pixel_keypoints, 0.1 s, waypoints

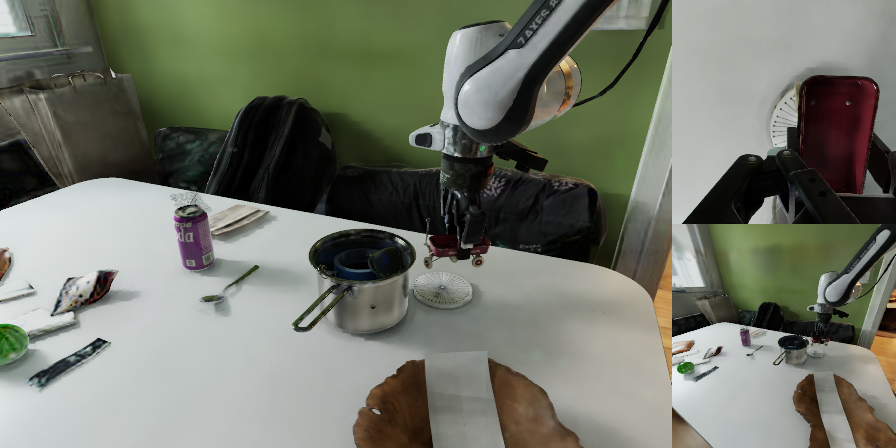R 209 38 750, 4 89 45, 10 44 -89, 50. Camera 458, -4 -90 -44

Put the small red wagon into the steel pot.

R631370436621473417628485462
